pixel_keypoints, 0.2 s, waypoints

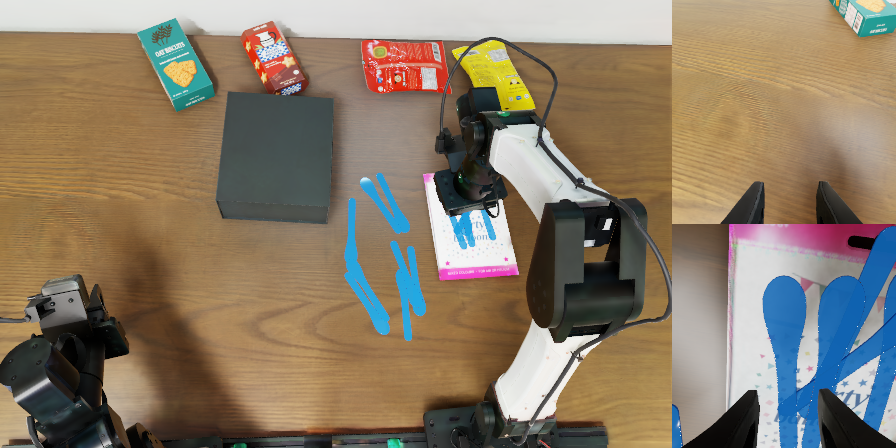R 205 -30 961, -6 36 93, 97 -21 15, 29. L -340 98 775, -23 -66 72, 97 -20 13, 25. Camera 924, 7 -34 -94

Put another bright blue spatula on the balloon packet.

R647415451612469457637460457 L246716501272601501235612500
